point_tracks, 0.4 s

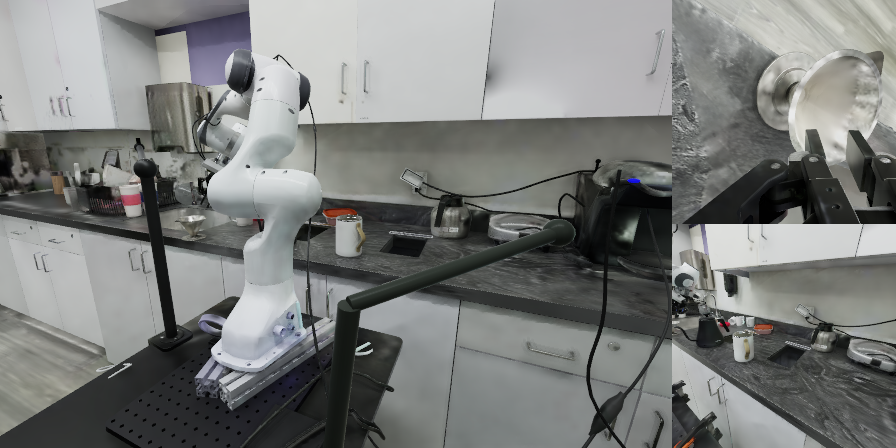R -528 -84 1253, -50 85 14, -85 -47 -24, 22. Camera 389, 0 -97 -26
0: (219.0, 177.4, 1.237)
1: (210.6, 205.8, 1.258)
2: (200.7, 200.7, 1.248)

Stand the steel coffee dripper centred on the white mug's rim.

0: (220.2, 189.6, 1.252)
1: (213.0, 218.0, 1.276)
2: (200.3, 211.5, 1.262)
